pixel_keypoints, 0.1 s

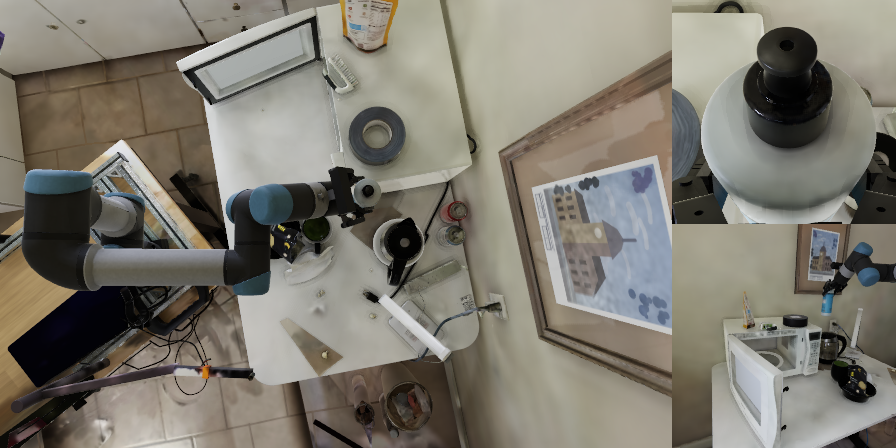R 67 -68 1032, 69 -11 72, 22 97 -6, 58. Camera 1525, 0 -6 -100

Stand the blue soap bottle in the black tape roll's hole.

R499416472533403473537427476
